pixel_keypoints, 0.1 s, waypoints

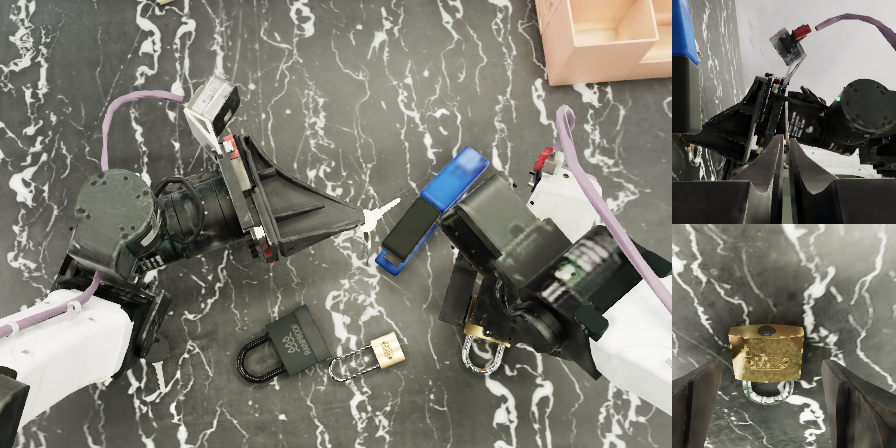R 159 88 722, 8 1 100, 95 29 -8, 67. L 9 -12 637, 93 -34 12, 3 -26 -96, 1. Camera 750, 1 -24 -97

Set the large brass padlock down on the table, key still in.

R676663516612617513702658514 L377552500511474504510483497
